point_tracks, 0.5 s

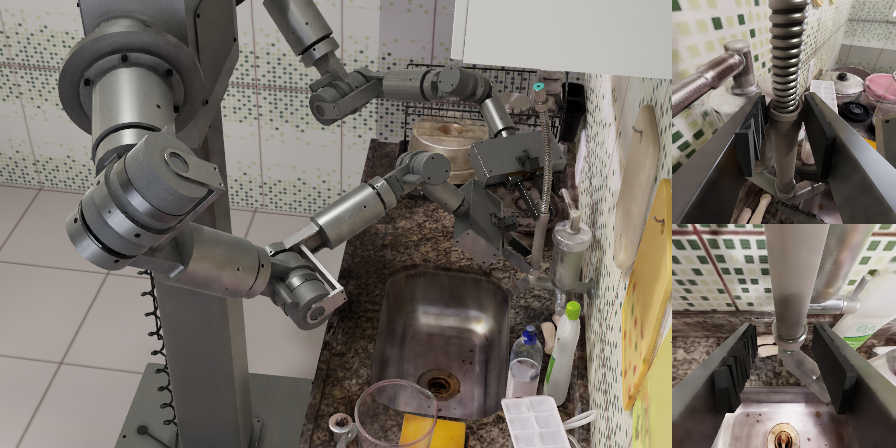R 364 67 1856, 76 57 31, -15 62 -77, 37. L 383 -24 1782, 28 81 -51, -95 19 -23, 24. Base. Camera 1447, 0 -78 -63
0: (480.4, 222.9, 1.819)
1: (524.6, 249.2, 1.878)
2: (524.6, 268.2, 1.834)
10: (517.7, 160.5, 1.843)
11: (531.6, 213.2, 1.777)
12: (553.0, 208.8, 1.787)
base: (0.000, 0.000, 0.000)

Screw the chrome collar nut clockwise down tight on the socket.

0: (484.3, 241.8, 1.779)
1: (517.1, 253.9, 1.871)
2: (530.4, 271.8, 1.830)
10: (517.8, 160.5, 1.843)
11: (537.5, 212.0, 1.780)
12: (547.3, 210.0, 1.784)
